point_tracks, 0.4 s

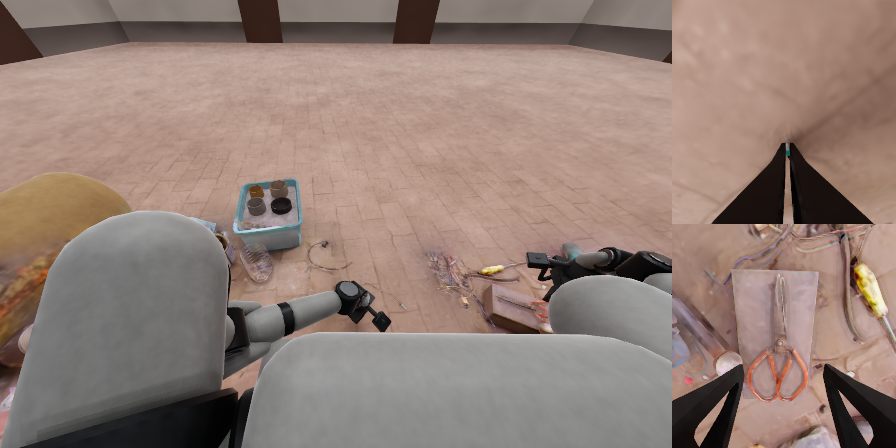R 616 190 633, -9 66 74, 40 -66 64, 69. L 68 307 734, -1 70 71, -67 53 -53, 3. Base. Camera 751, 0 -70 -71
0: (584.4, 267.8, 0.543)
1: (548.9, 302.1, 0.605)
2: (542.4, 276.3, 0.661)
10: (358.9, 297.9, 0.649)
11: (353.7, 316.6, 0.728)
12: (358.0, 311.4, 0.740)
base: (0.000, 0.000, 0.000)

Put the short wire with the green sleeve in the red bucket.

0: (584.5, 267.9, 0.543)
1: (549.0, 302.3, 0.604)
2: (542.4, 276.1, 0.661)
10: (359.2, 297.5, 0.645)
11: (354.6, 315.7, 0.726)
12: (358.2, 311.3, 0.736)
